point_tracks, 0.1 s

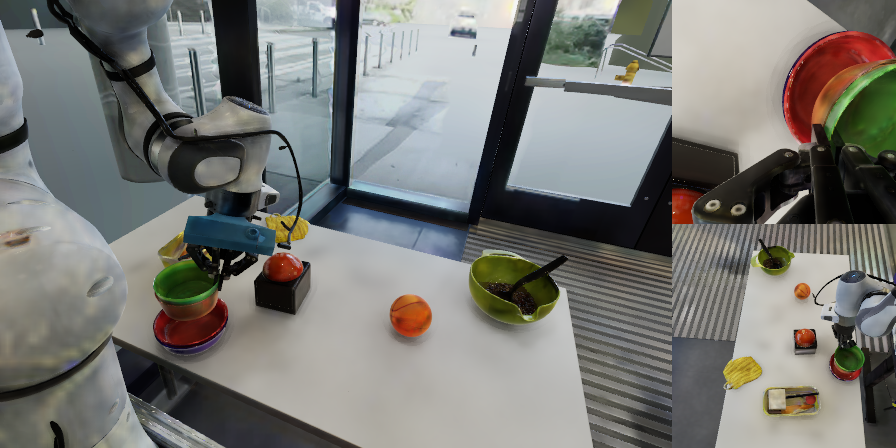R -225 112 722, -27 85 46, -96 -18 -23, 5. Camera 599, 3 -86 -50
0: (227.0, 229.7, 0.667)
1: (225.2, 283.3, 0.725)
2: (211.9, 281.5, 0.719)

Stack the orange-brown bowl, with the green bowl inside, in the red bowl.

0: (225.4, 233.0, 0.662)
1: (222.0, 286.6, 0.719)
2: (211.2, 285.1, 0.714)
